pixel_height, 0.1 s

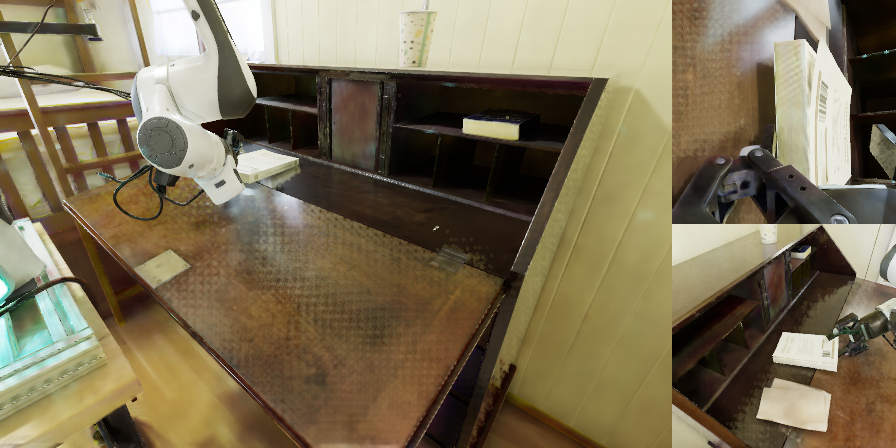R -242 254 773, 0 41 91, 26 -88 40, 68. Camera 284, 0 47 88, 100 0 0

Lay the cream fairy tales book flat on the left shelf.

R240155050508507493499
